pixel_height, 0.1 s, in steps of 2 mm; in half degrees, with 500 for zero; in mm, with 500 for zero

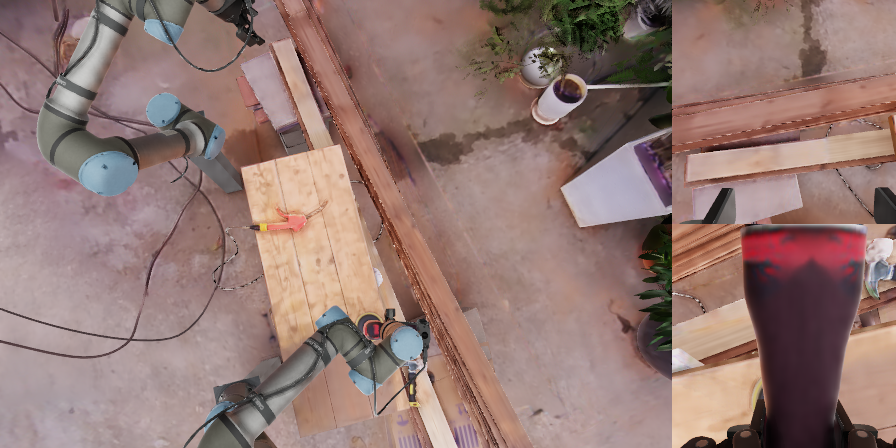R 161 1290 -118, -1 100 0, 1 0 -100, 42. L -220 1036 739, 45 88 12, 25 0 -97, 87. Camera 2148, 0 99 17, 100 0 0

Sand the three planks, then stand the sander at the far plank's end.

R389333435500500500460
